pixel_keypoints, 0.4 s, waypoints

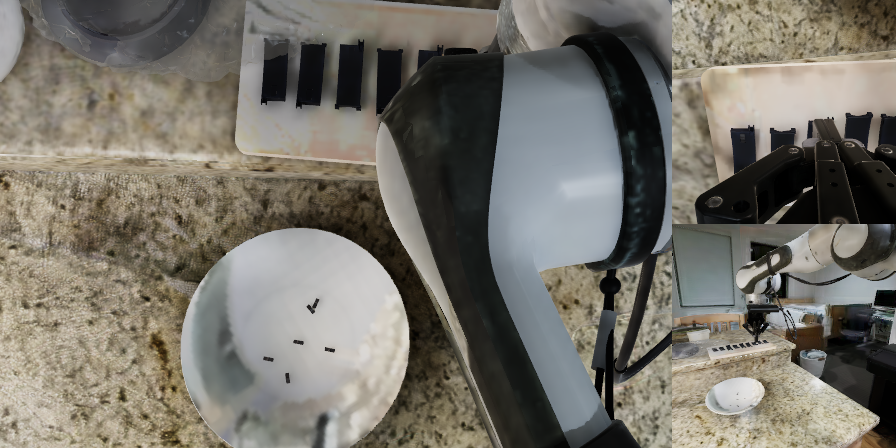R 135 -90 654, 1 12 99, -99 -12 2, 2. Camera 803, -1 -12 -99

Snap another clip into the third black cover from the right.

R707252515683326512661322512
